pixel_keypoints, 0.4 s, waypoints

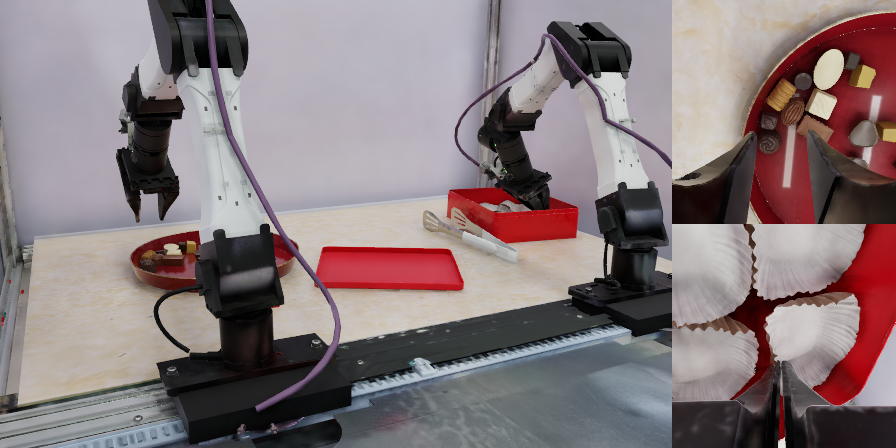R 445 -16 1335, 42 78 46, 84 -52 12, 2. L -337 -22 1111, -30 61 73, 88 -12 47, 37. Camera 367, 0 -97 -26

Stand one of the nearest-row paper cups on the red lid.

R683355474693429480699424480 L320414500331480501296485499
